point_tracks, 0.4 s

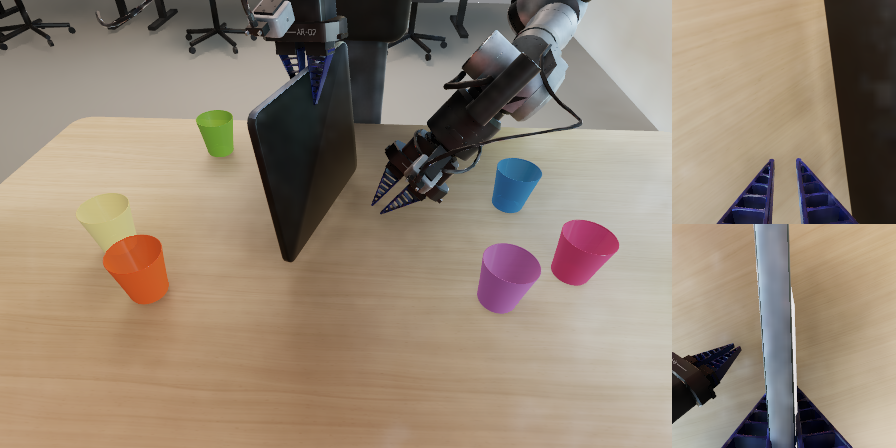R -40 -189 609, 4 86 51, -91 -18 37, 16. L 77 -32 714, -63 64 45, -72 -69 -3, 20. Camera 497, 1 -75 -67
0: (302.6, 7.6, 0.548)
1: (319.9, 98.7, 0.602)
2: (298.6, 97.2, 0.616)
10: (429.6, 157.4, 0.660)
11: (371.8, 198.1, 0.713)
12: (388.0, 213.6, 0.715)

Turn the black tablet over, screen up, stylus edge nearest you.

0: (304.6, 5.9, 0.521)
1: (312.1, 100.6, 0.583)
2: (298.2, 100.0, 0.584)
10: (461.6, 127.8, 0.665)
11: (397.5, 167.2, 0.728)
12: (435.2, 197.9, 0.719)
